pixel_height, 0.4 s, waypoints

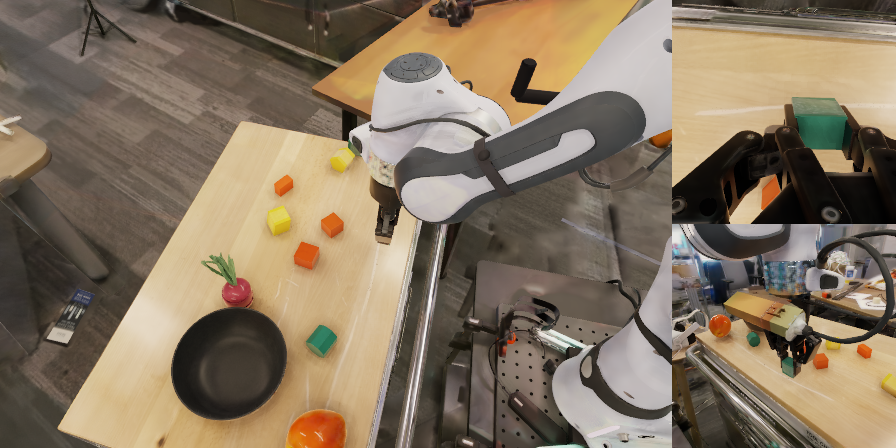R 90 669 467, 0 100 1, -23 1 -97, 33. Camera 722, 0 81 59, 100 0 0

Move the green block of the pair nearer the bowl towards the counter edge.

R380210065500510501467
